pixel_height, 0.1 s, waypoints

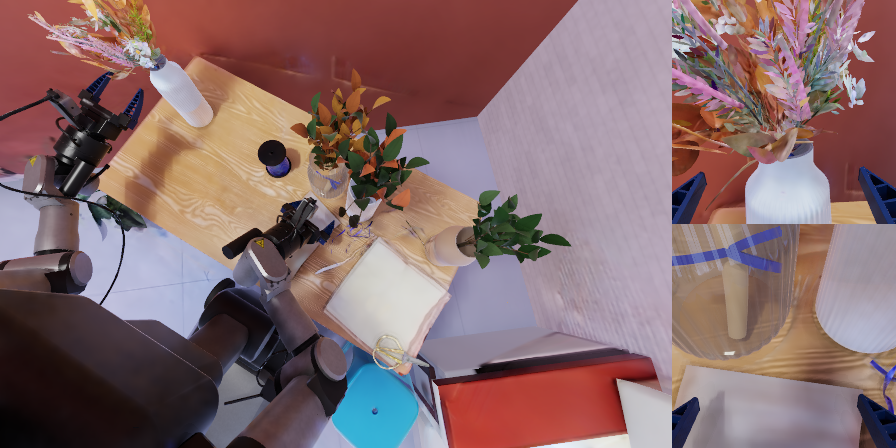R -55 800 199, 47 67 58, 78 0 -62, 101. L -542 593 487, 52 -12 85, 85 0 -52, 95. Camera 850, 0 98 20, 100 0 0

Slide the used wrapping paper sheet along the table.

R319212046500500500501 L125086257500500500501
